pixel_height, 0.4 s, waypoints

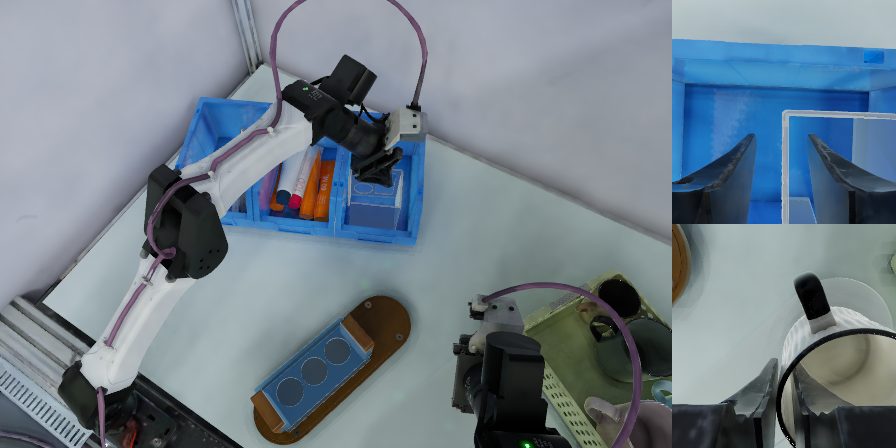R 187 692 92, 5 81 58, 100 0 -9, 8. L 90 676 450, 76 65 -6, -7 -1 -100, 36. Camera 770, -1 89 45, 100 2 0

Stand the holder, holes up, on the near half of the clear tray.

R464377073497500501492 L389172094499501501499
